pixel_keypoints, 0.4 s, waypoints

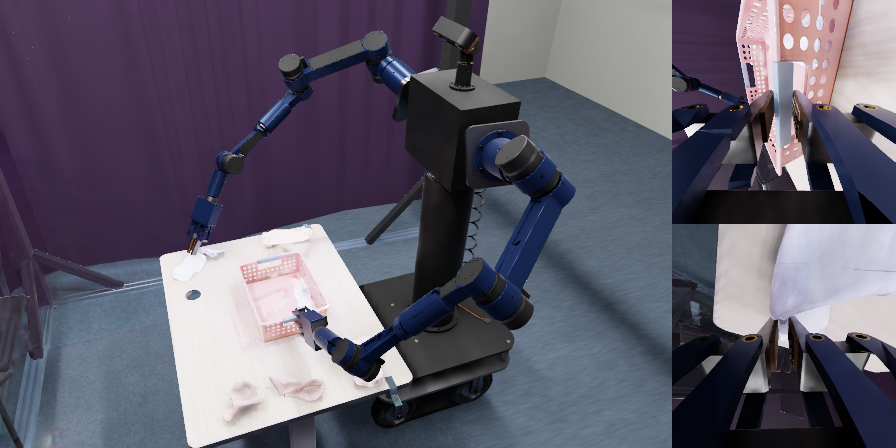R -493 89 1847, -36 93 8, 82 35 -46, 9. L -110 265 1532, -39 -9 92, 16 97 16, 17. Camera 1159, 0 -83 -56

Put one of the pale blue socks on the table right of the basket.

R370490500353535503363543498 L476655498463645498461631499
